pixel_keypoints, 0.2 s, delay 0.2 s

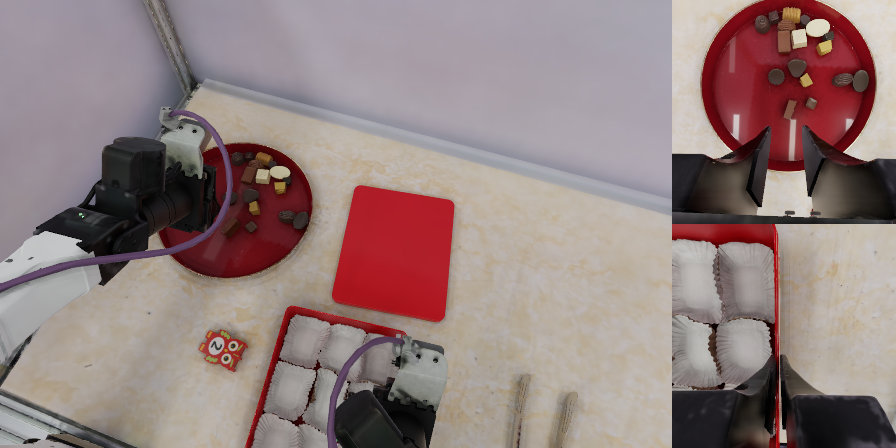R 86 275 621, 14 -16 98, 97 20 -11, 4. L -215 -34 707, 22 -33 92, 96 26 -14, 33. Camera 750, 0 -46 -89

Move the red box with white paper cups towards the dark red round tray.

R554859532552773525565778525 L327506500386476500355462500
